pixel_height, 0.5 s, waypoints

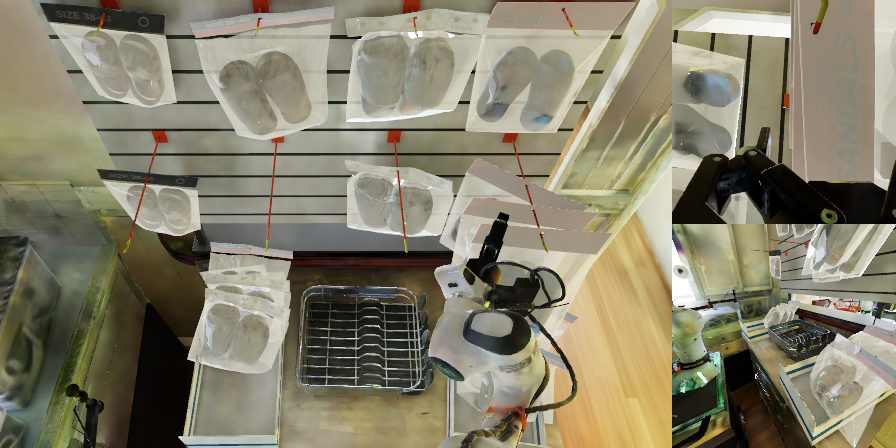R 347 851 621, 45 -2 89, 5 100 0, 75. Camera 1504, 0 80 59, 100 0 0

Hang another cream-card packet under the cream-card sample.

R500228649500500501499
